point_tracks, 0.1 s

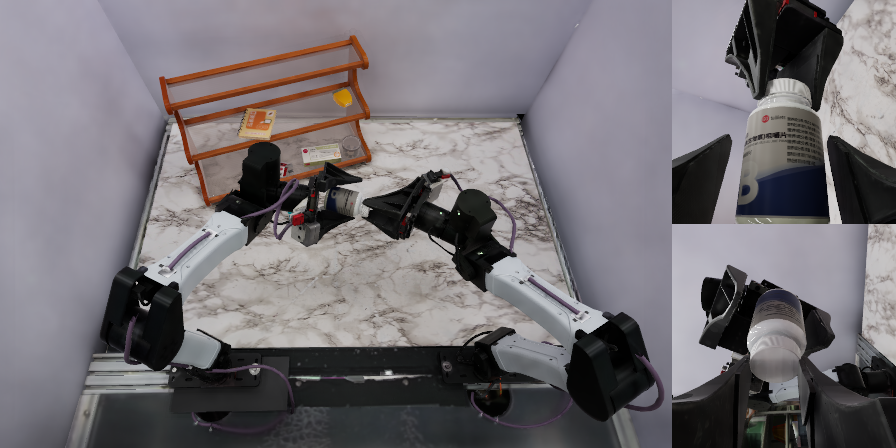R 68 -32 788, -87 -42 27, -2 55 83, 39. L 34 -48 801, 99 17 2, -15 86 48, 79. Camera 962, 1 -49 -87
0: (427.3, 233.9, 0.756)
1: (372.1, 198.6, 0.763)
2: (369.5, 216.1, 0.812)
10: (293.5, 189.8, 0.799)
11: (348.6, 221.5, 0.825)
12: (357.3, 177.1, 0.777)

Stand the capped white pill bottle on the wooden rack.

0: (413.4, 231.7, 0.768)
1: (359.3, 200.7, 0.796)
2: (362.4, 211.2, 0.835)
10: (286.4, 197.0, 0.806)
11: (340.7, 223.5, 0.851)
12: (347.3, 177.4, 0.819)
